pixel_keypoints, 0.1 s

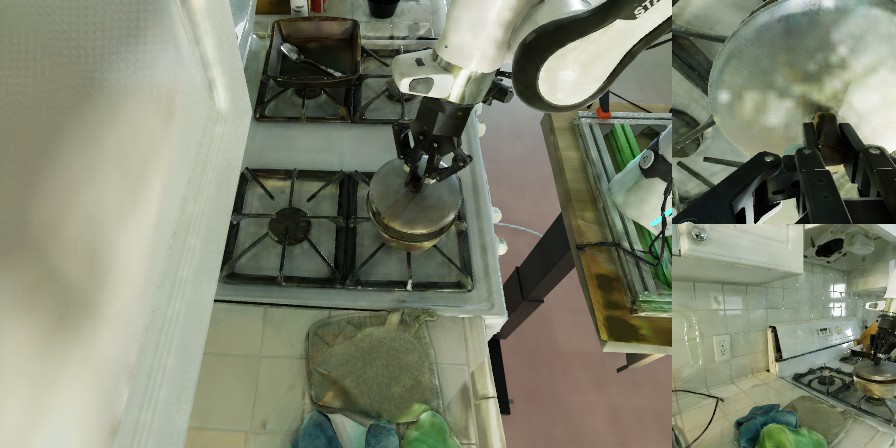R 133 -70 722, -17 69 70, 77 54 -35, 20. Camera 715, -1 -53 -85

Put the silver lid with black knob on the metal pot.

R603345498574433493584442503
